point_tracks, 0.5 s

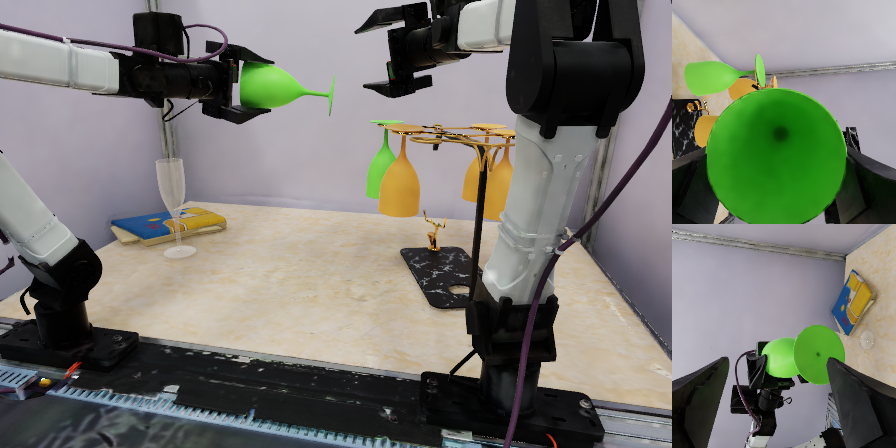R 60 -299 814, -51 -20 84, 19 92 33, 86. L -137 -257 842, 65 -21 73, 13 -92 -38, 81. Camera 403, 0 -94 -33
0: (412.5, 49.3, 0.713)
1: (364.2, 26.3, 0.796)
2: (374.1, 88.0, 0.831)
10: (206.9, 85.1, 0.754)
11: (264.2, 57.7, 0.823)
12: (260.5, 113.4, 0.861)

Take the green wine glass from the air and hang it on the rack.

0: (408.6, 48.7, 0.715)
1: (368.8, 20.3, 0.799)
2: (370.1, 83.4, 0.834)
10: (206.8, 59.9, 0.719)
11: (262.0, 34.8, 0.794)
12: (263.2, 87.9, 0.823)
